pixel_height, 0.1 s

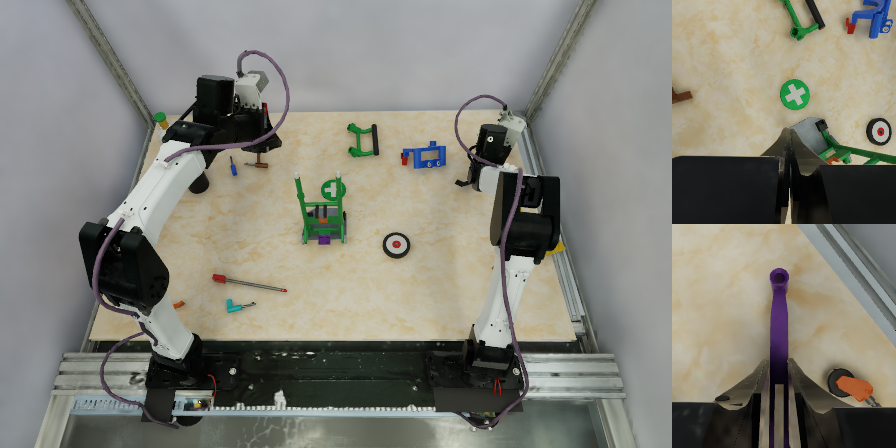R 388 900 709, 45 48 75, 84 4 -53, 14. L -159 703 617, 52 57 64, 85 -30 -44, 0. Camera 946, -3 87 49, 100 4 0

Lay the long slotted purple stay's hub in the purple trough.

R492153060503501499486 L277140243
